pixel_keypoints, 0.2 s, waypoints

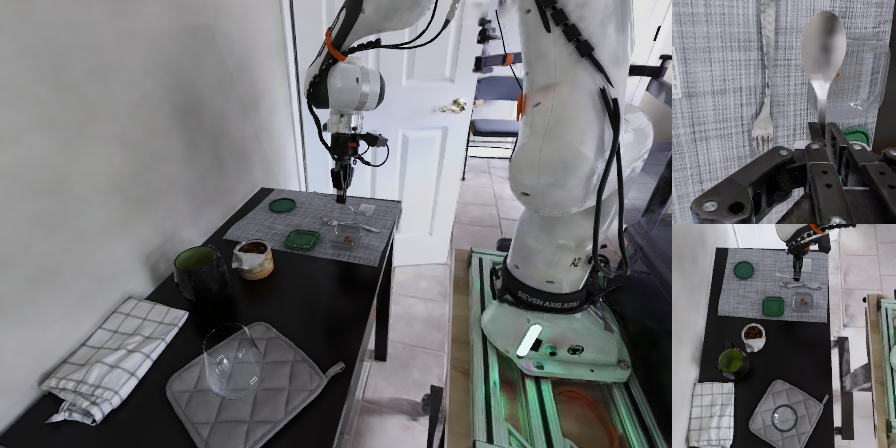R 15 -68 944, -6 97 23, -33 20 -92, 7. Camera 541, -4 -85 -53

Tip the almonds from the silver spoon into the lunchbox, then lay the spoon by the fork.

R505401530513463537510465547
